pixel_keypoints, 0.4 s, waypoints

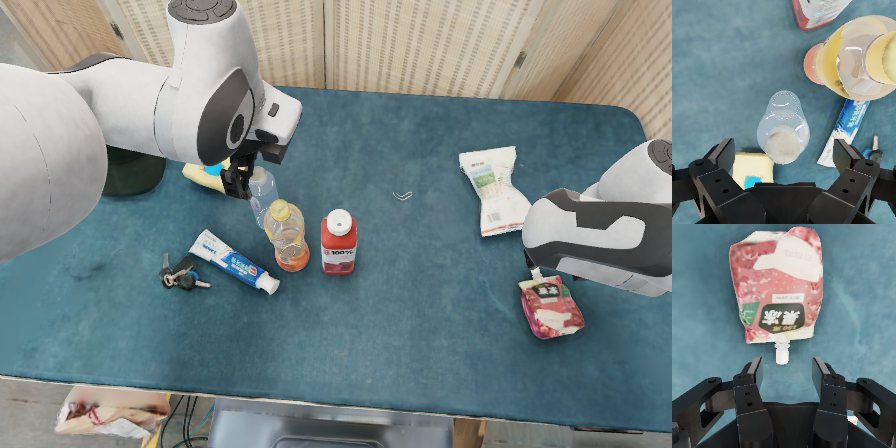R 385 68 783, -1 43 90, -100 7 -5, 45. L -137 -88 736, 0 41 91, -30 87 -39, 85. Camera 813, 0 -42 -91

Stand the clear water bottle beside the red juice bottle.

R746513508728550507694553508 L408360504410462503433388504
